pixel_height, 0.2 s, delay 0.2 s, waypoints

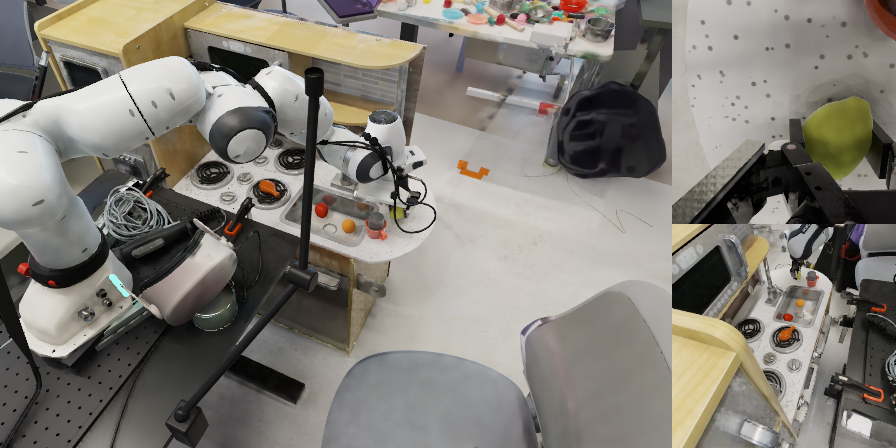R 188 973 952, 20 98 3, -87 17 47, 42. Camera 994, 1 73 68, 100 -1 0

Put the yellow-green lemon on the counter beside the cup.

R399213021500500499522
